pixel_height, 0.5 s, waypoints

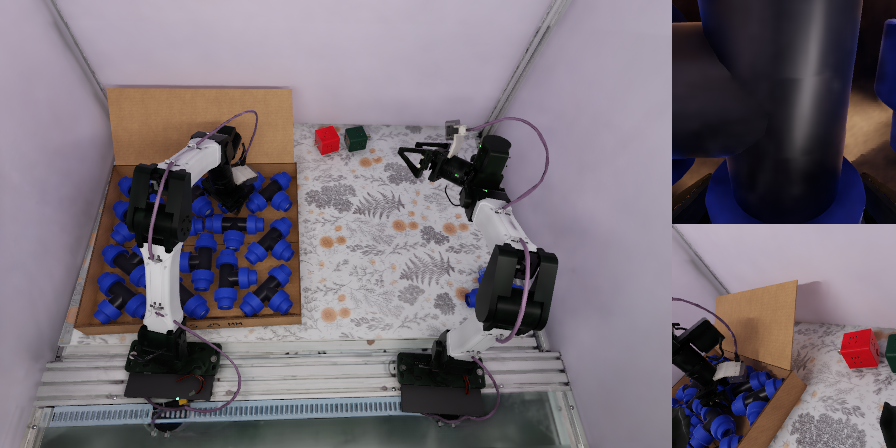R 230 715 615, -77 16 62, 60 50 62, 92. L -227 958 599, -2 100 0, 77 2 -64, 63. Camera 989, 6 87 50, 100 -7 0

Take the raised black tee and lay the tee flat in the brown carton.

R413150274500500500501 L224190100500500500499
